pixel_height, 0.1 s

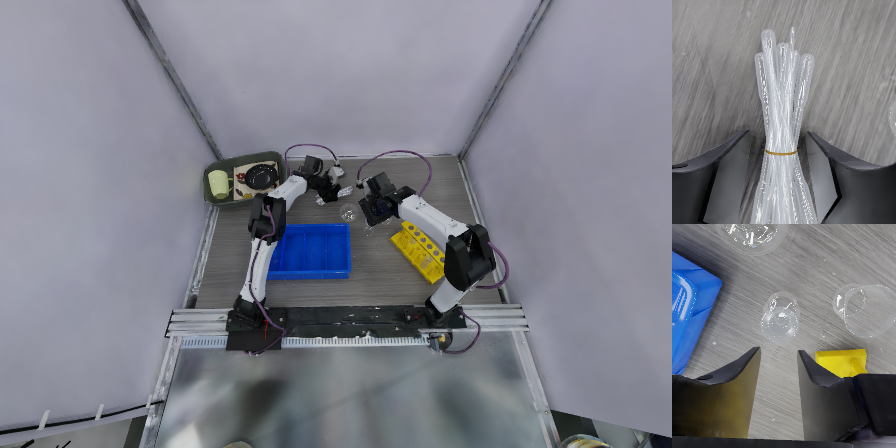R 115 841 497, -24 88 41, 86 0 51, 33. L -34 945 695, 69 66 28, 36 2 -93, 48. Camera 966, -2 87 50, 100 3 0

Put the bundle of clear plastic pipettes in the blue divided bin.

L334194018499501501499
